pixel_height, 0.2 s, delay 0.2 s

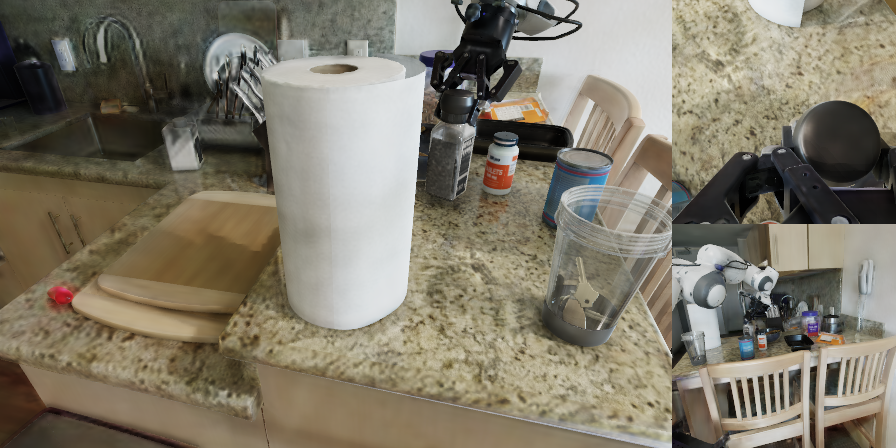R 185 211 663, -38 83 -41, -74 0 68, 53. Camera 369, -1 53 85, 100 3 0

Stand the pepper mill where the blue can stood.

R453128139497503502459
